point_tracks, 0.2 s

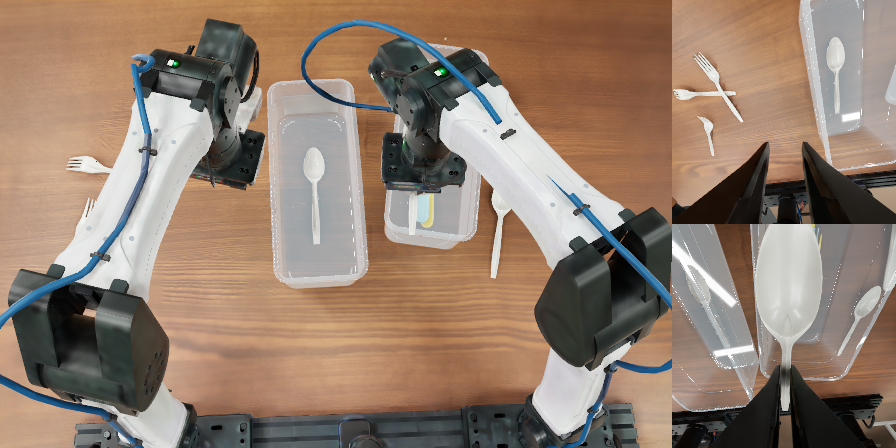R 108 -53 811, 0 34 94, 100 6 -2, 8. L -144 -67 781, -6 24 97, 98 22 1, 34. Camera 899, 3 -30 -95
0: (427.6, 145.4, 0.698)
1: (404.4, 185.1, 0.812)
2: (425.1, 186.4, 0.811)
10: (214.2, 139.3, 0.665)
11: (246.8, 178.0, 0.781)
12: (207.2, 169.1, 0.781)

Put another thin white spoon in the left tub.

0: (375.5, 140.5, 0.683)
1: (360.5, 179.0, 0.797)
2: (375.2, 179.5, 0.797)
10: (150.8, 162.7, 0.677)
11: (194.0, 200.9, 0.792)
12: (156.7, 188.6, 0.795)
